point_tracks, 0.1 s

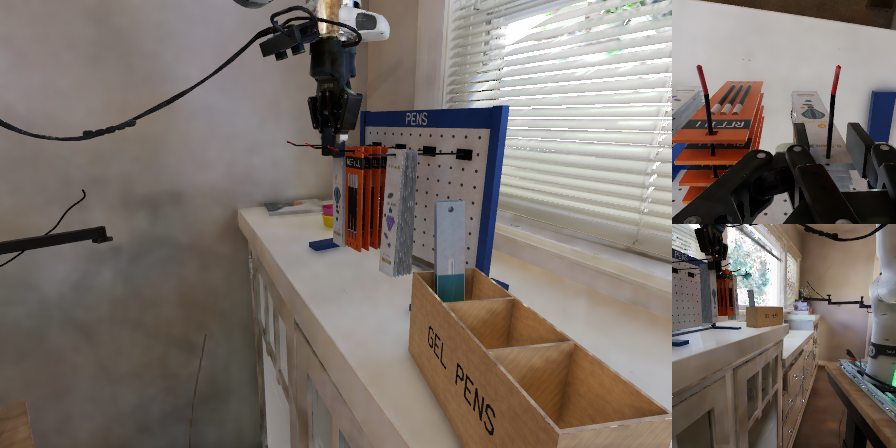R -5 -128 624, 0 96 27, -51 -23 83, 33. Camera 272, 0 -96 -27
0: (332.8, 74.0, 0.591)
1: (341.1, 150.4, 0.602)
2: (325.5, 148.4, 0.646)

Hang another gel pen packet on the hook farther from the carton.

0: (332.6, 74.1, 0.591)
1: (339.2, 150.2, 0.606)
2: (326.8, 148.7, 0.641)
